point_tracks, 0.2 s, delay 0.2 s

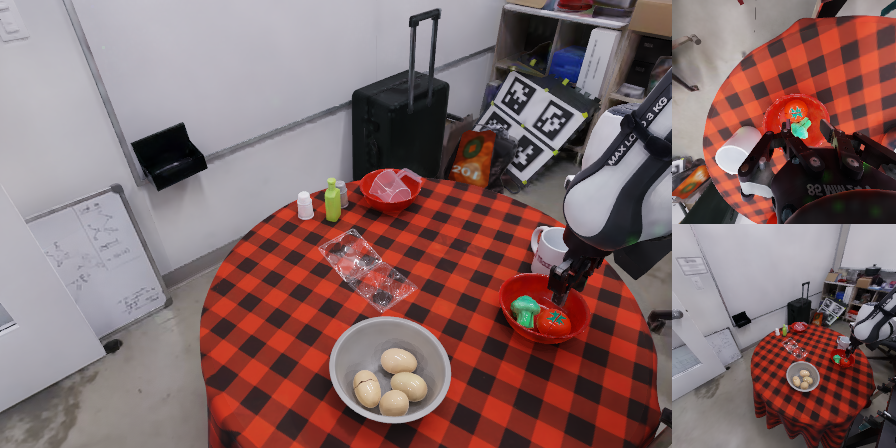R 409 122 776, 6 79 62, -82 39 -42, 55. Camera 721, -4 -78 -63
0: (587.4, 241.4, 0.702)
1: (579.8, 283.5, 0.792)
2: (554.3, 303.0, 0.760)

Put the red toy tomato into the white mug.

0: (590.4, 236.7, 0.706)
1: (581.1, 278.6, 0.797)
2: (556.8, 298.4, 0.764)
